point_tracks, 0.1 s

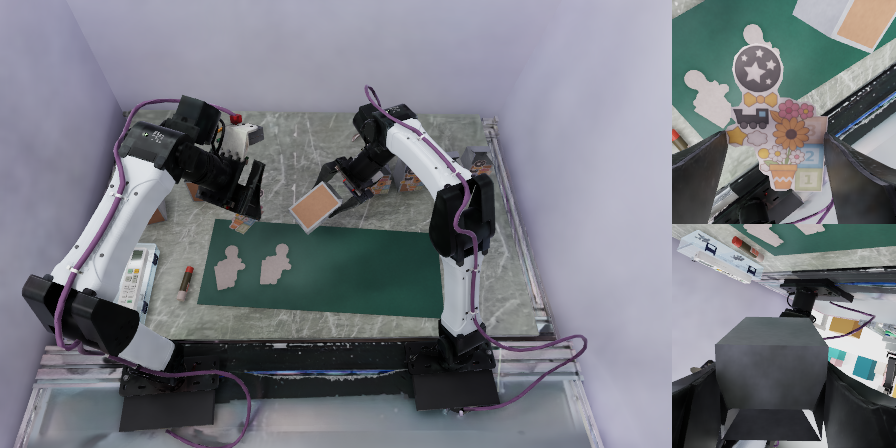R -25 -50 895, -66 59 46, 64 76 -6, 63. L -181 -34 790, 41 20 89, 84 30 -46, 73. Camera 952, 6 -48 -87
0: (362.3, 165.7, 0.839)
1: (312.8, 187.4, 0.897)
2: (336.9, 215.8, 0.892)
10: (199.0, 189.9, 0.684)
11: (261.0, 213.6, 0.769)
12: (225.9, 200.4, 0.812)

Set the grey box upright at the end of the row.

0: (352.5, 172.5, 0.887)
1: (305.8, 197.4, 0.930)
2: (322.9, 220.7, 0.905)
10: (237.8, 179.8, 0.689)
11: (288.1, 209.7, 0.781)
12: (262.2, 181.6, 0.815)
